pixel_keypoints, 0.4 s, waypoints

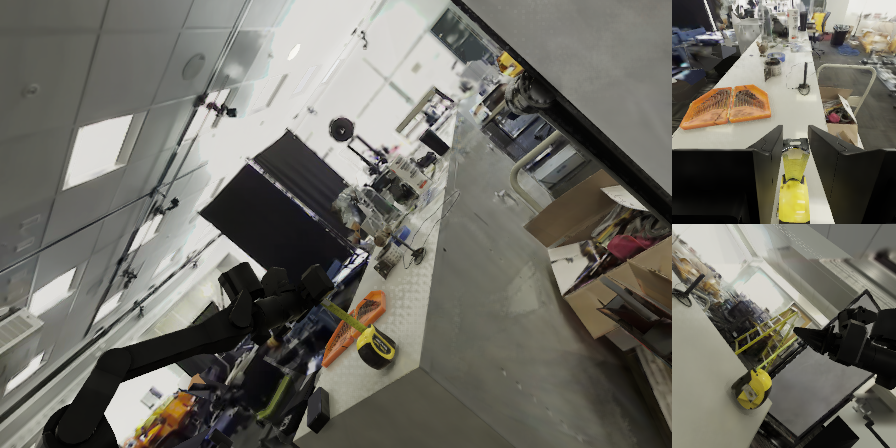R -38 157 825, 56 -7 82, 60 -65 -47, 19. Camera 342, -76 -65 -7

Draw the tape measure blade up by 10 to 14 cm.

R446626499474617507491592493
